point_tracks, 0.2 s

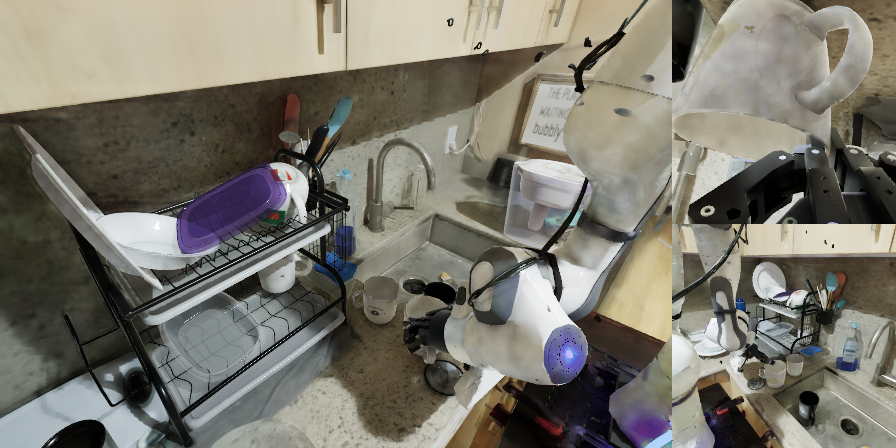R 161 217 698, -32 18 93, -83 42 -37, 9. Camera 638, -1 -85 -52
0: (446.5, 331.7, 0.587)
1: (415.9, 321.0, 0.704)
2: (405.8, 328.2, 0.693)

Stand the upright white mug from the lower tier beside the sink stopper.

0: (437.7, 330.0, 0.592)
1: (404.8, 319.9, 0.706)
2: (397.9, 324.6, 0.698)
